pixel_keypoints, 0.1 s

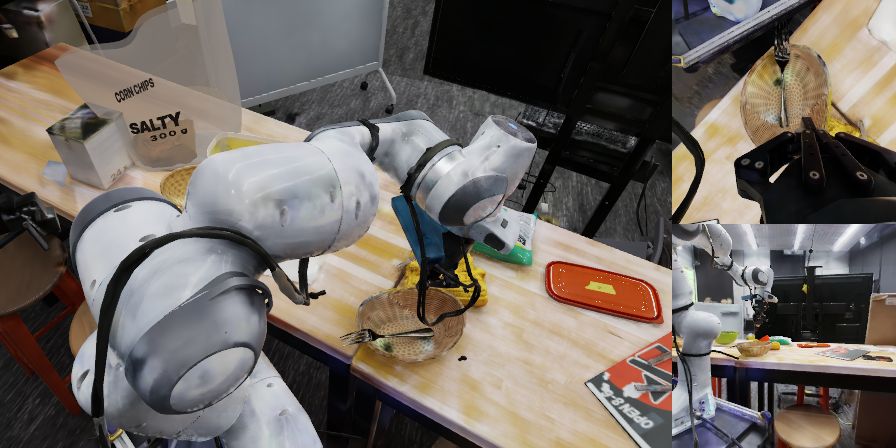R 161 112 852, -23 70 67, -24 -71 66, 0. Camera 828, 2 -69 -72

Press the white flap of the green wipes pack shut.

R642475580622545578619533576
